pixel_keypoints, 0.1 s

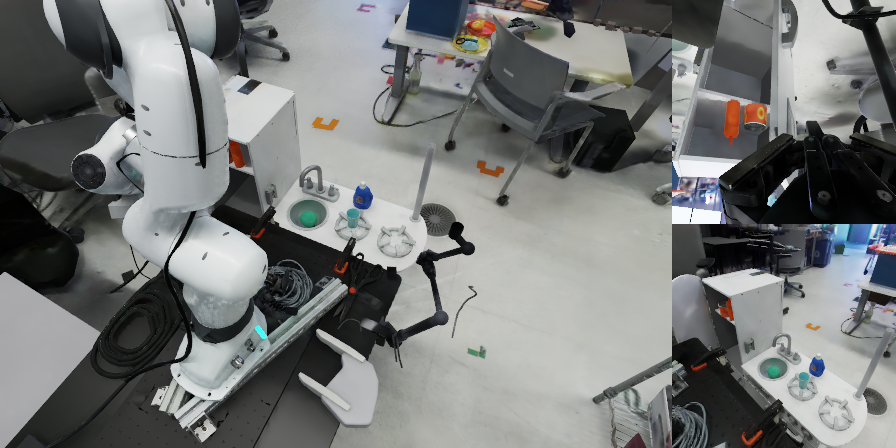R -485 -128 1081, -4 -8 100, -100 4 -3, 0. Camera 1154, 0 -62 -78

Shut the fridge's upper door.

R307423509332426508322427508
